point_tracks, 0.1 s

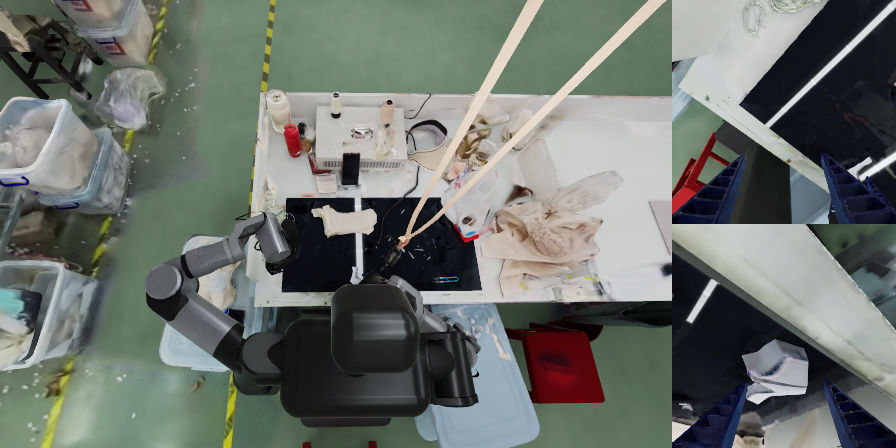R 84 229 1185, -25 8 96, -72 65 -24, 68. L -167 137 1046, -2 34 94, 71 -66 25, 68. Camera 1215, 1 -34 -94
0: (368.2, 285.7, 1.069)
1: (365.1, 274.4, 1.196)
2: (349.4, 289.9, 1.174)
10: (282.9, 254.9, 0.934)
11: (297.4, 254.7, 1.057)
12: (278.6, 272.1, 1.035)

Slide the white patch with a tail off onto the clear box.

0: (368.3, 286.2, 1.076)
1: (365.3, 275.0, 1.202)
2: (349.7, 290.4, 1.181)
10: (283.0, 254.9, 0.933)
11: (297.5, 254.6, 1.057)
12: (278.5, 272.1, 1.035)
